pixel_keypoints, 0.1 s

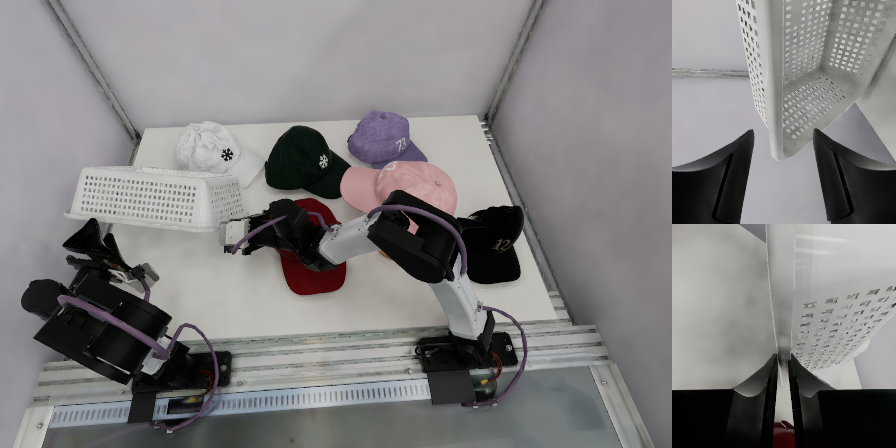R -239 1 859, -95 -14 29, 9 -98 -18, 10. L -485 17 769, 19 -84 52, 4 53 85, 54. Camera 841, 0 -55 -84

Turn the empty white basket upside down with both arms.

R444513501398508502398495504 L235592496276527501254498494
